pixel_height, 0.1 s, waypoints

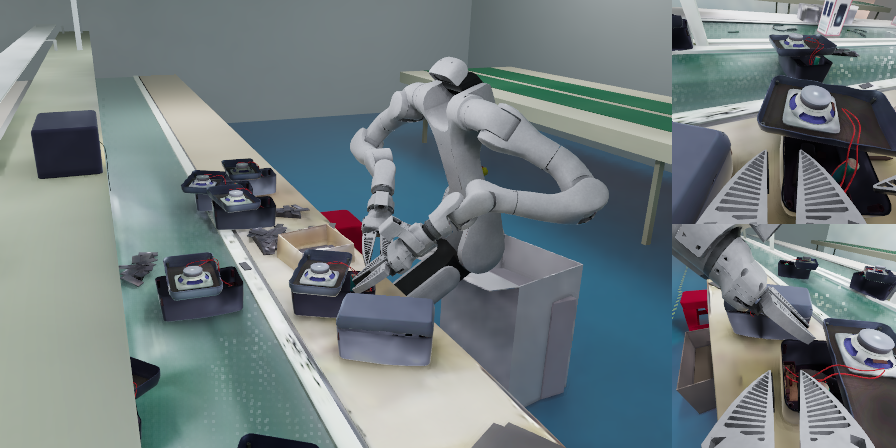R 112 752 1719, -12 58 -81, -99 -8 9, 34. L 61 759 1603, -75 66 9, 2 -11 99, 38. Camera 869, 0 34 94, 100 0 0

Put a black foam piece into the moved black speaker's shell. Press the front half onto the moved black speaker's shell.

R376253125501500501506 L349265163499501500538
